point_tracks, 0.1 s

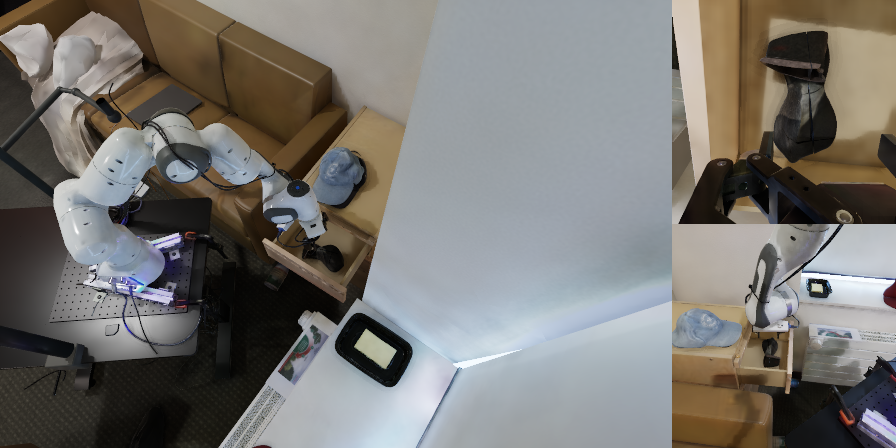R -65 62 1431, 16 50 85, 44 -80 40, 85. Camera 1258, 0 -45 -89
0: (313.0, 224.4, 1.329)
1: (313.1, 250.9, 1.410)
2: (325.5, 228.9, 1.451)

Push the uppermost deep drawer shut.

0: (306.6, 225.9, 1.304)
1: (307.7, 253.1, 1.384)
2: (317.3, 229.8, 1.430)
